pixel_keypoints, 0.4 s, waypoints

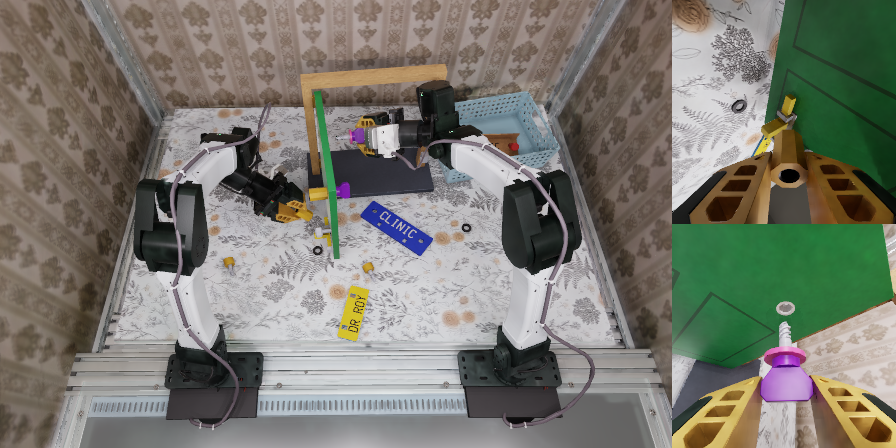R 57 -196 947, -89 -7 45, -10 -93 -35, 33. L -83 -29 973, 76 44 47, 64 -63 -44, 24. Camera 950, -3 -49 -87

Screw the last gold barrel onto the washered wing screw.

R578366500526374494526361506 L412427495467438481465450471
